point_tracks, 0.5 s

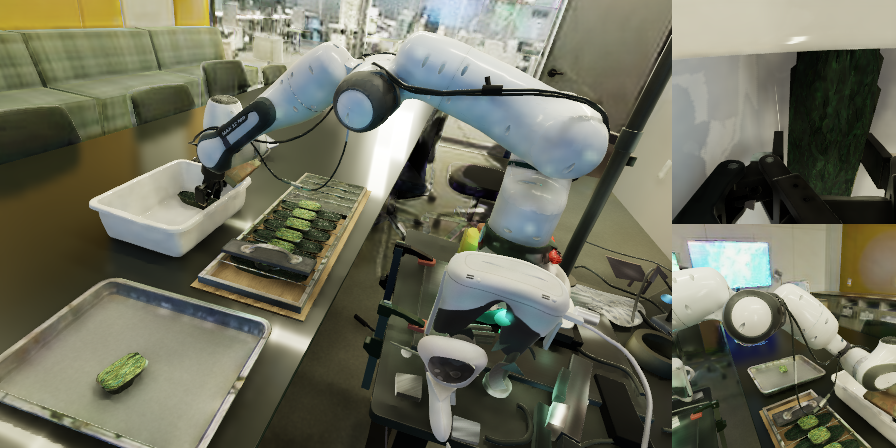R -385 -65 1149, -32 71 63, -34 53 -78, 59. Camera 586, 12 -86 -50
0: (214.8, 171.5, 1.074)
1: (217.8, 196.7, 1.180)
2: (202.5, 209.3, 1.118)

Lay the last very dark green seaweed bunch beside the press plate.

0: (214.8, 170.9, 1.073)
1: (213.0, 200.5, 1.158)
2: (208.1, 204.5, 1.138)
